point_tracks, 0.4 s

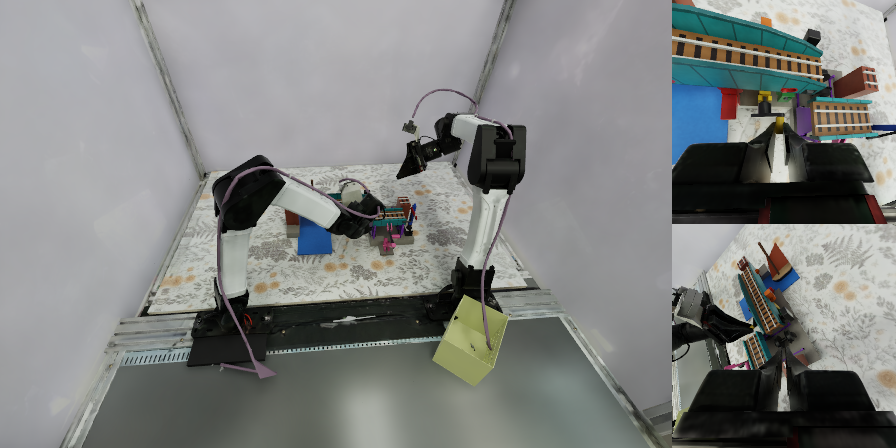R 211 -165 941, -86 27 43, 36 -28 89, 4. L 71 2 918, 9 -23 97, 97 -21 -14, 13. Camera 707, 0 -73 -69
0: (436.1, 161.4, 0.889)
1: (398.9, 174.8, 0.930)
2: (400.0, 173.9, 0.952)
10: (357.4, 234.1, 0.802)
11: (362.9, 223.4, 0.916)
12: (352.9, 225.6, 0.920)

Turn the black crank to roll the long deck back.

0: (436.1, 161.3, 0.889)
1: (398.9, 174.8, 0.930)
2: (400.0, 173.8, 0.952)
10: (359.5, 238.3, 0.812)
11: (363.2, 226.4, 0.926)
12: (354.4, 228.5, 0.930)
